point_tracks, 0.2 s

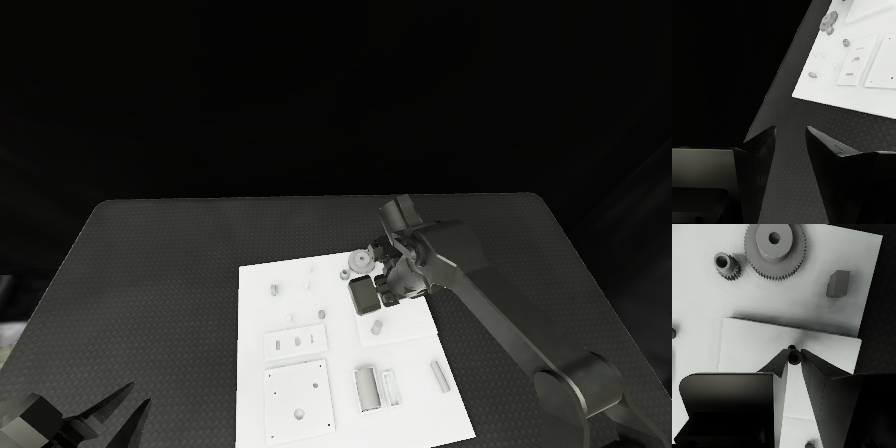R 111 138 597, -9 46 89, 95 -24 22, 10. L -239 208 356, 13 -42 90, 43 84 33, 27. Camera 602, 3 -62 -79
0: (410.6, 275.5, 0.491)
1: (385.2, 296.2, 0.594)
2: (398.8, 291.9, 0.600)
10: (26.4, 538.9, 0.248)
11: (146.1, 413.5, 0.363)
12: (120.2, 387.8, 0.348)

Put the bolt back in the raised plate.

0: (410.4, 276.6, 0.493)
1: (385.9, 296.8, 0.597)
2: (397.7, 293.0, 0.602)
10: (26.3, 538.5, 0.248)
11: (146.0, 413.2, 0.363)
12: (120.2, 387.6, 0.348)
